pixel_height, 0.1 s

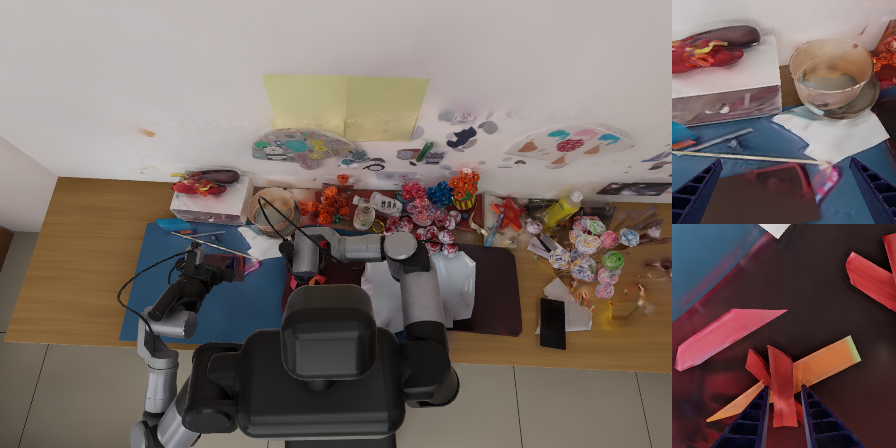R -97 1281 310, -6 100 7, 67 -2 74, 27. L -381 1128 330, 17 56 81, 98 1 -22, 103. Camera 1308, -2 94 35, 100 2 0

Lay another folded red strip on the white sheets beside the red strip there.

R314273023500500500499
